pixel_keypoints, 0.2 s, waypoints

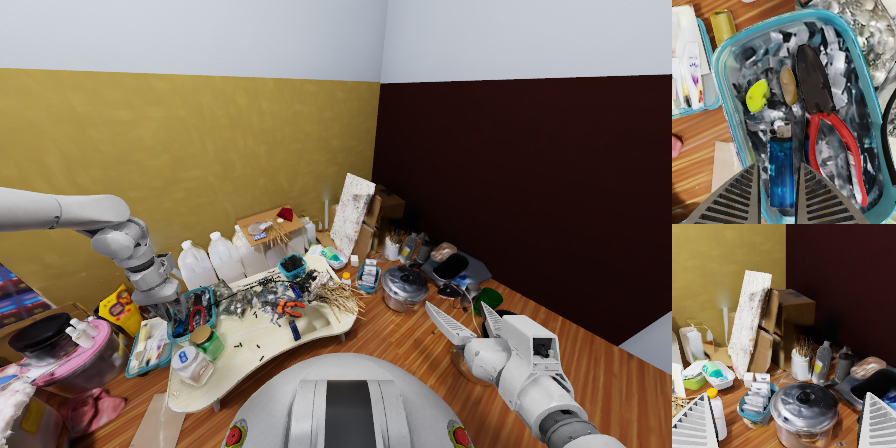R 288 200 489, 1 -23 97, 100 0 -1, 119. L -522 302 663, -7 82 56, 97 -7 24, 31. Base. Camera 706, 0 -84 -55

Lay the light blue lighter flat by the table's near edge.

R655685500 L325604497351636499329641496 B500500500
